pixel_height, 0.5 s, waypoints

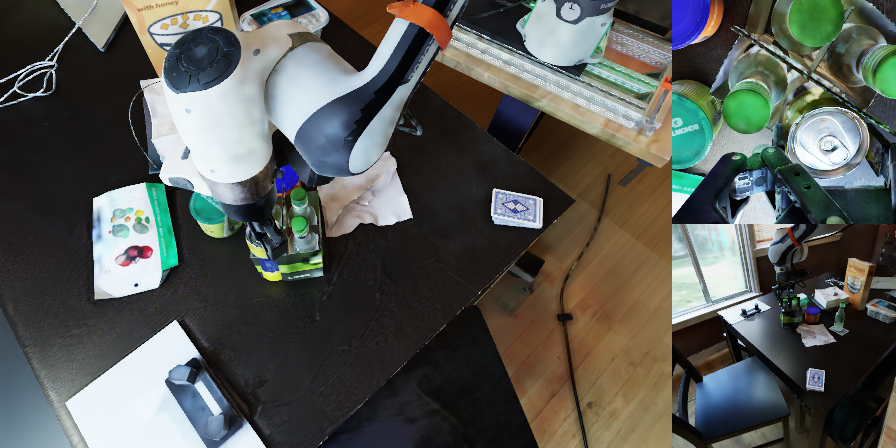R -116 600 289, 0 100 -1, 59 0 -81, 58. Camera 731, 0 89 46, 100 0 0

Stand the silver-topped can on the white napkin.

R258223175501499500460
